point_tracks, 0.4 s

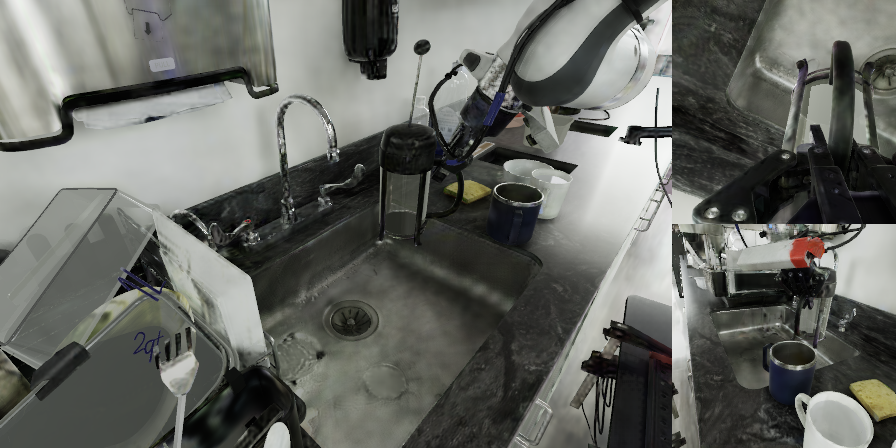R 196 -96 683, -35 61 71, -29 65 -70, 14. Camera 441, -4 -84 -53
0: (480.4, 120.8, 0.598)
1: (441.1, 168.0, 0.695)
2: (439.4, 178.0, 0.671)

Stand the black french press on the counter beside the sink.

0: (492.5, 95.8, 0.603)
1: (456.0, 145.3, 0.704)
2: (452.4, 150.2, 0.692)
